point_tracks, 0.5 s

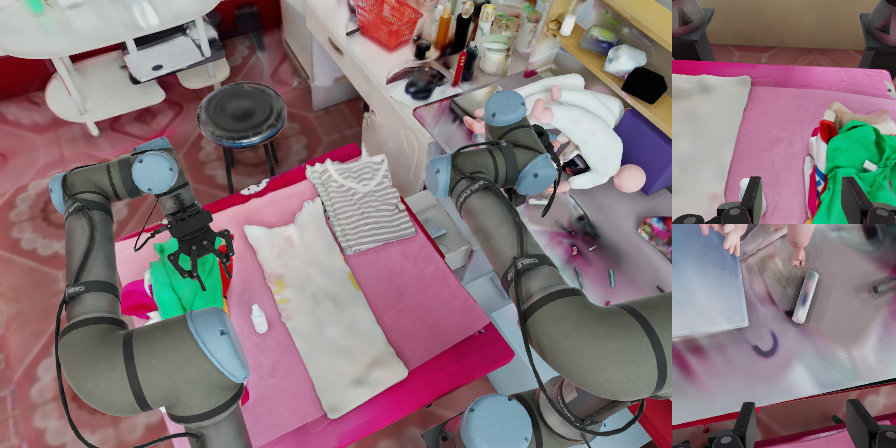R 398 -70 1229, 30 47 83, 32 77 -55, 62. L -262 124 1150, 36 90 22, -86 42 -29, 55. Camera 1469, 0 -58 -81
0: (504.8, 165.0, 1.130)
1: (498.2, 181.2, 1.252)
2: (515.6, 207.2, 1.207)
10: (192.6, 231.2, 1.124)
11: (199.8, 288.6, 1.139)
12: (231.8, 273.1, 1.161)

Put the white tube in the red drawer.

0: (537.8, 157.1, 1.130)
1: (525.1, 175.8, 1.252)
2: (542.4, 201.8, 1.207)
10: (192.7, 231.2, 1.124)
11: (200.0, 288.6, 1.140)
12: (231.8, 273.2, 1.161)
